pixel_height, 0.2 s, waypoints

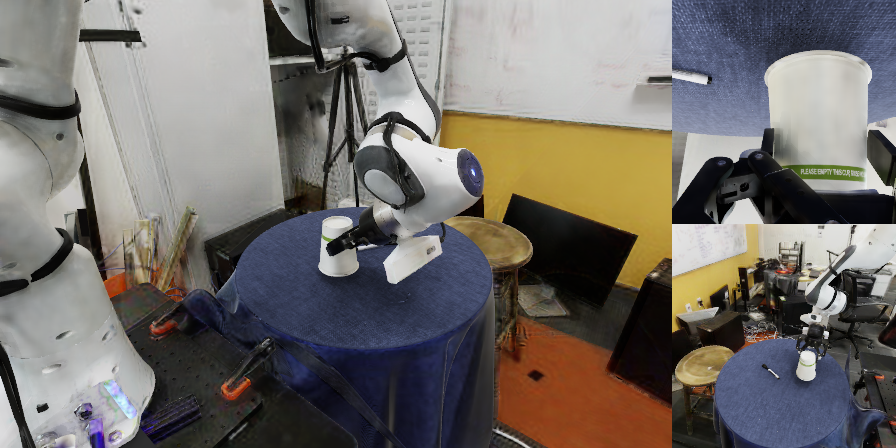R 2 383 667, -52 64 57, -74 0 -67, 70. Camera 475, -2 45 89, 100 3 0

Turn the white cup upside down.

R345253070503501501501
